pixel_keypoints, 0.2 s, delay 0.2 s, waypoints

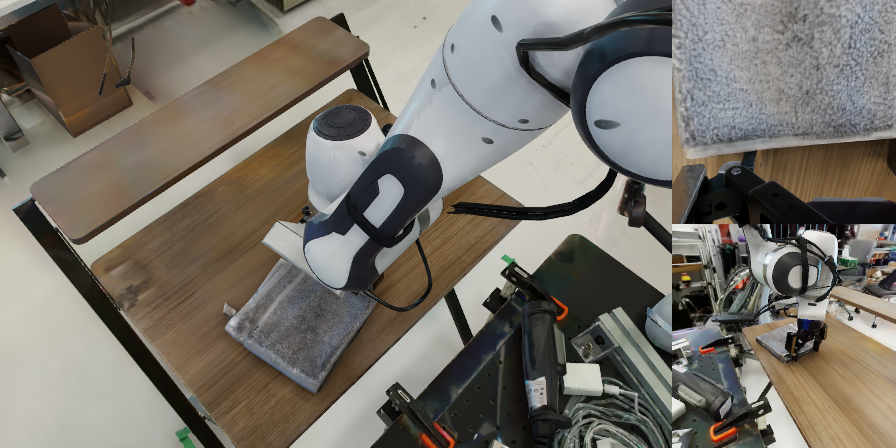R 5 84 921, 0 59 81, -80 -49 36, 89. Camera 810, 0 -57 -82

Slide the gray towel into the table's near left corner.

R482557452510644459457587460
